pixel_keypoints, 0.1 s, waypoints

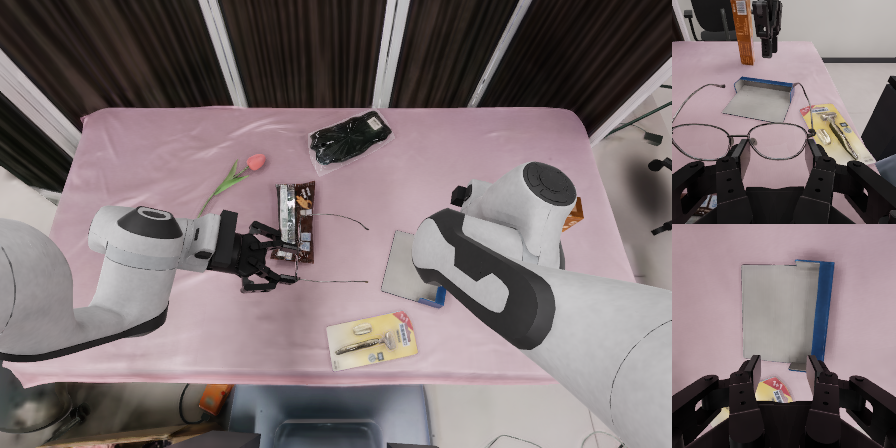R 209 74 759, -15 38 91, 96 29 4, 42. L -88 78 740, 88 22 42, -3 91 -41, 50. Camera 866, 2 -40 -92

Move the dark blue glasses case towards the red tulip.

R641525525601549526633564518 L393542498453571510455549488
